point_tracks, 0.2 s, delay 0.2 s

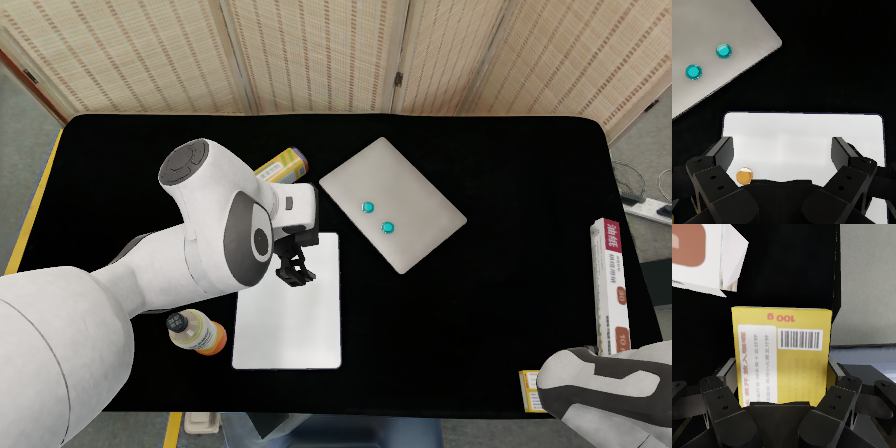R 455 317 761, 4 44 90, 1 90 -44, 72. L -48 52 728, 38 38 85, 3 91 -42, 85. Camera 852, -2 -41 -91
0: (611.1, 385.7, 0.653)
1: (568.6, 365.3, 0.781)
2: (581.7, 417.7, 0.740)
10: (276.3, 228.5, 0.626)
11: (309.7, 280.6, 0.706)
12: (309.6, 226.4, 0.749)

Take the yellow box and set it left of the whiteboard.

0: (582.3, 358.3, 0.628)
1: (543.5, 350.9, 0.747)
2: (549.4, 380.8, 0.726)
10: (276.3, 228.5, 0.626)
11: (309.6, 280.6, 0.706)
12: (309.5, 226.5, 0.750)
